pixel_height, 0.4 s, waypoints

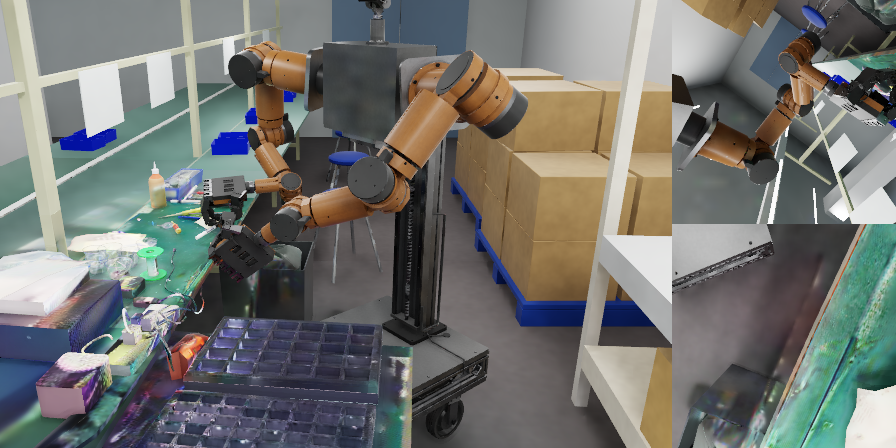R -431 740 2014, -8 100 0, 91 7 -41, 8, tips -98 -82 141, -88 -102 140, -51 -98 131, -38 -91 41, -19 -109 34. L -326 621 1661, -18 -34 92, -21 93 31, 32, tips -98 78 145, -92 110 148, -67 126 146, -37 91 42, -18 109 35. Base. Camera 766, 0 34 94, 100 0 0

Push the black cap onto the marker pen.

R216229013500500500498t500500500i500500501m500500500r500500501l500500501 L226228145500500500499t500500500i500500500m500500500r500500500l500500500 B500500500
